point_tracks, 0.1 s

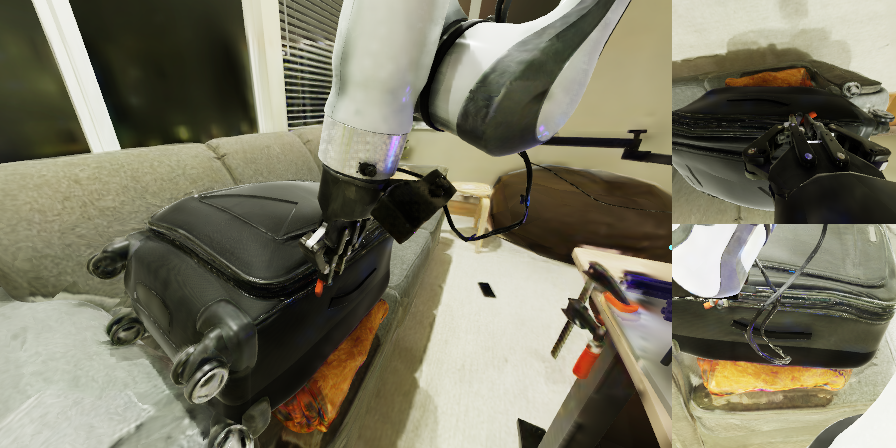R -8 69 384, -19 80 56, -62 35 -70, 22. Camera 579, -2 -91 -42
0: (347.6, 201.5, 0.316)
1: (338.9, 263.5, 0.398)
2: (321.2, 276.8, 0.369)

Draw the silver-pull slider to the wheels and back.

0: (330.7, 209.4, 0.295)
1: (319.4, 277.3, 0.369)
2: (309.8, 284.3, 0.355)
